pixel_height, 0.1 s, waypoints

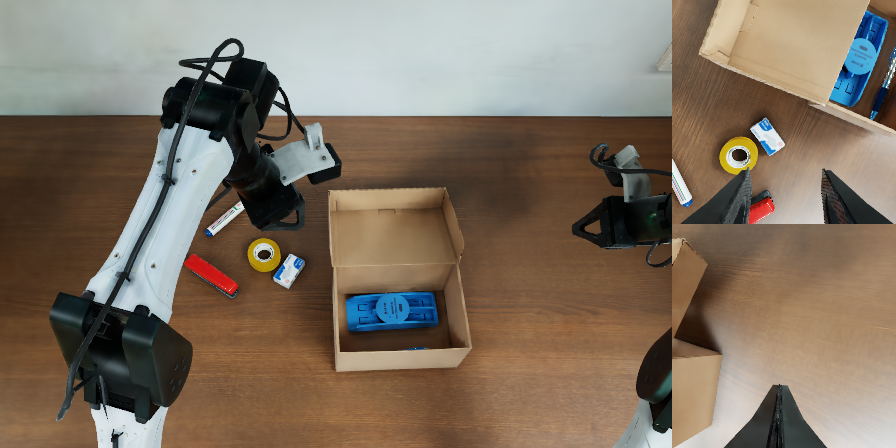R 376 724 398, -48 82 32, 88 43 21, 1. L -53 666 388, 36 93 4, 42 -12 -90, 38. Camera 868, 1 87 49, 100 -2 0

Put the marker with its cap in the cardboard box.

R580229144500499500501 L246195139502476509505
